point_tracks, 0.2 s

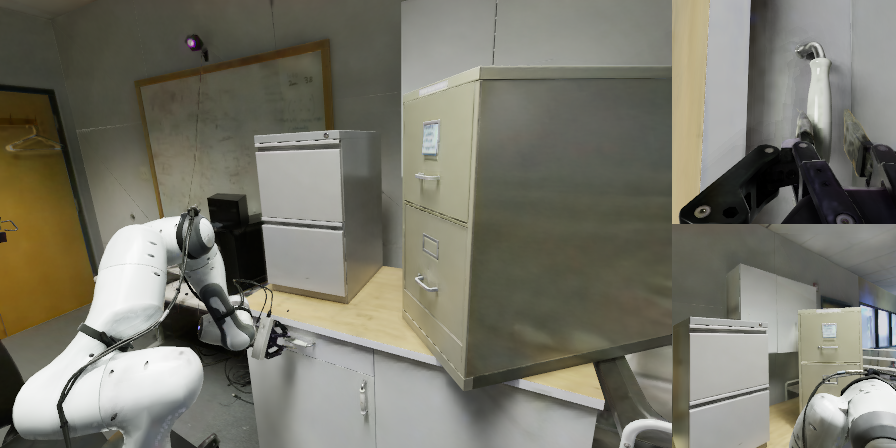R -153 449 1236, 75 34 57, -22 94 -27, 33. Camera 633, -5 -97 -24
0: (268.3, 337.8, 1.168)
1: (297.5, 335.0, 1.243)
2: (294.0, 349.5, 1.229)

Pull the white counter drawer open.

0: (269.2, 337.7, 1.172)
1: (298.2, 335.1, 1.248)
2: (294.6, 349.5, 1.233)
